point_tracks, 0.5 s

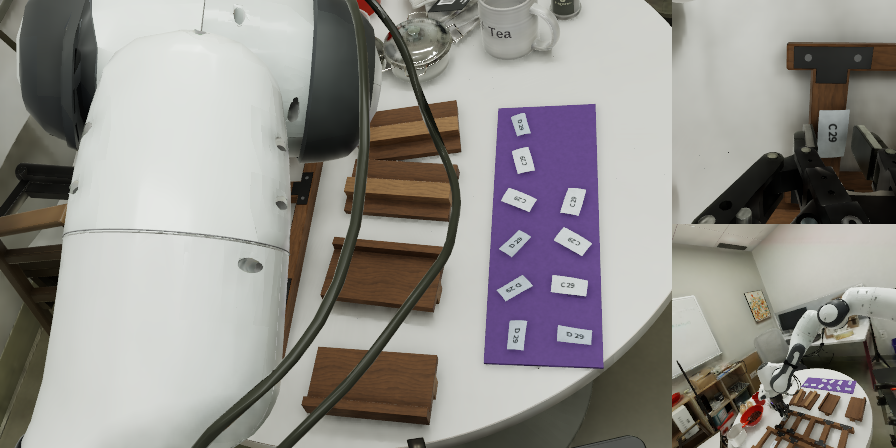R -89 -125 1142, 23 58 78, -15 82 -56, 34. Camera 853, -23 -57 -79
0: (244.7, 72.5, 1.048)
1: (275.9, 120.1, 1.157)
2: (268.6, 149.1, 1.127)

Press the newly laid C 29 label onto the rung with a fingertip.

0: (246.2, 59.9, 1.063)
1: (276.7, 108.3, 1.172)
2: (269.8, 136.4, 1.142)
